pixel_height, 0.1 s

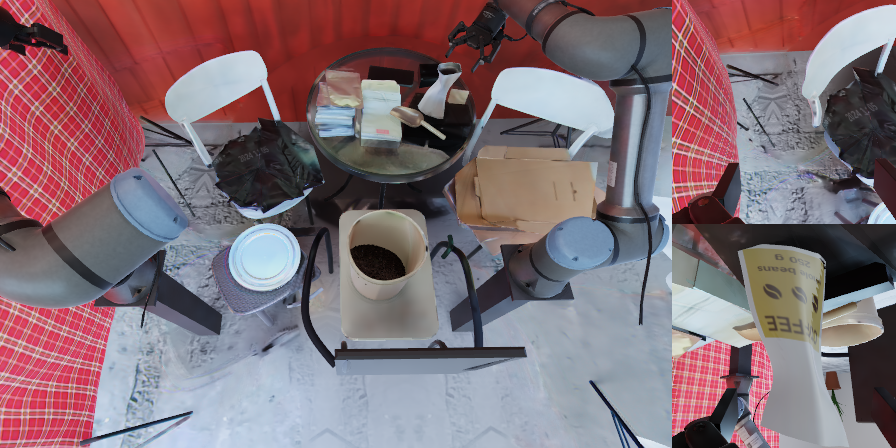R 362 813 920, -57 54 -62, 73 -1 -68, 88. L -638 565 689, 0 87 49, 100 0 -1, 87. Camera 1004, -1 90 43, 100 1 0

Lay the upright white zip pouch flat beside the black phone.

R455069183500500500500 L046051439500500500501
